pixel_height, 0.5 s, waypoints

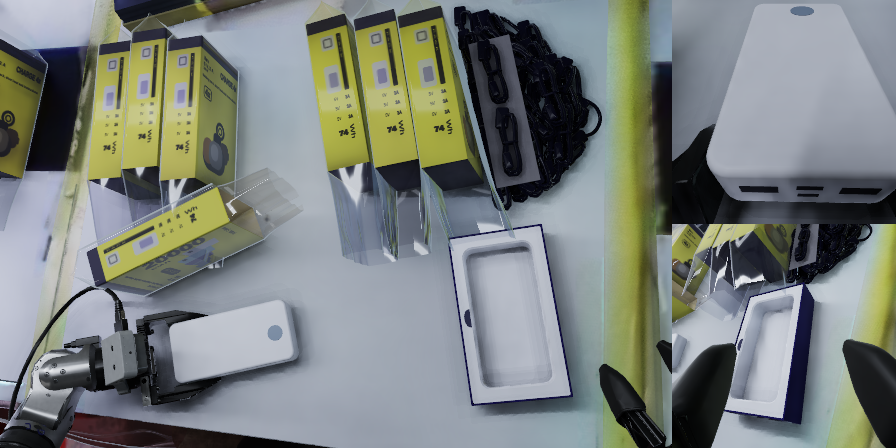R 94 588 2, -49 38 79, 82 51 26, 59. L -357 704 19, 89 42 19, 21 0 -98, 69. Camera 717, -26 94 22, 96 27 0

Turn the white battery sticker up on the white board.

R639363130500501499501 L204350011499500501495
